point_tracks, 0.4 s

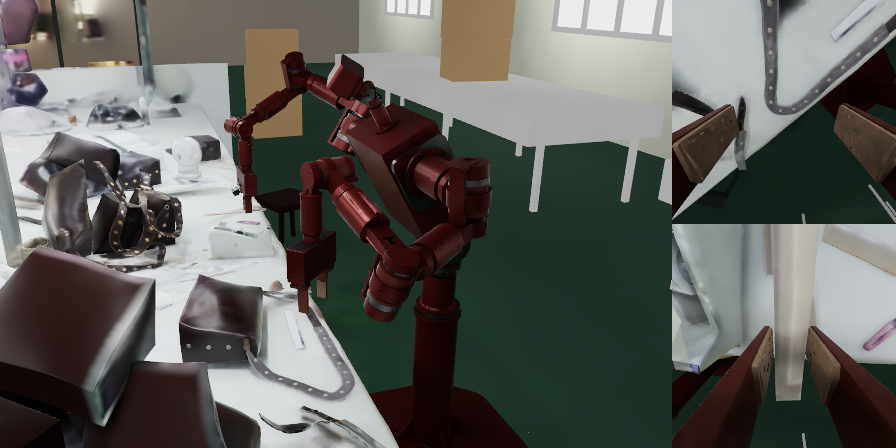R -313 -56 2262, -1 94 34, -33 -32 89, 23. L -51 166 1407, 0 94 34, 46 -31 83, 74. Base. Head -22 60. Camera 853, 0 -94 -34
0: (246.4, 175.5, 2.222)
1: (248.9, 210.1, 2.243)
2: (246.4, 206.4, 2.281)
10: (312.1, 249.0, 1.365)
11: (323.2, 291.0, 1.446)
12: (302.3, 308.4, 1.368)
base: (0.000, 0.000, 0.000)
head: (-0.382, 1.049)

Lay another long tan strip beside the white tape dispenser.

0: (249.2, 202.5, 2.256)
1: (251.6, 235.8, 2.284)
2: (249.8, 232.8, 2.312)
10: (312.2, 249.0, 1.365)
11: (323.2, 291.1, 1.446)
12: (302.3, 308.4, 1.367)
head: (-0.383, 1.048)
